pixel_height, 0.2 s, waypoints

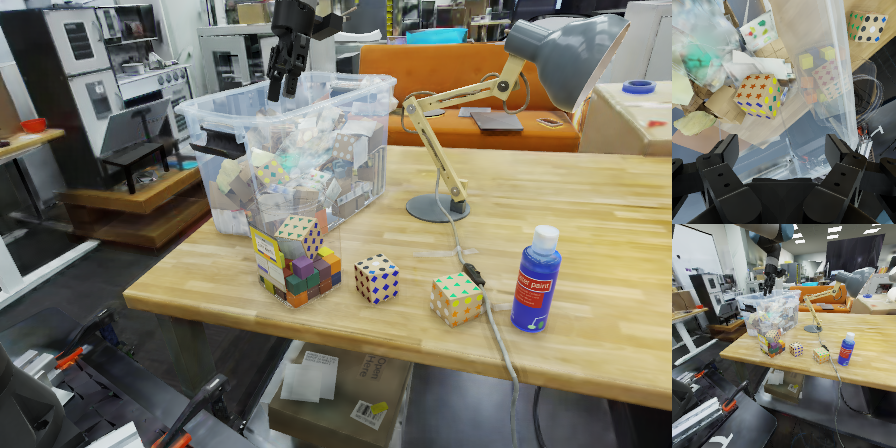R -112 155 792, -24 90 -38, 48 -23 -85, 77. Camera 458, -3 48 88, 100 6 0

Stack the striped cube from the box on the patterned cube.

R274151194500500500501
